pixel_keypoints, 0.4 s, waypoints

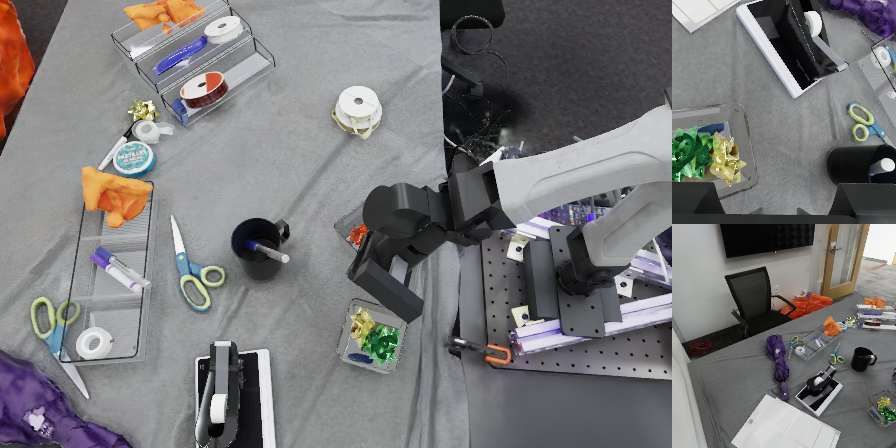R 37 79 801, -58 59 57, -77 -61 -15, 29. Camera 886, 1 -45 -89

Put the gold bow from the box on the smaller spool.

R564552449535631464509615460
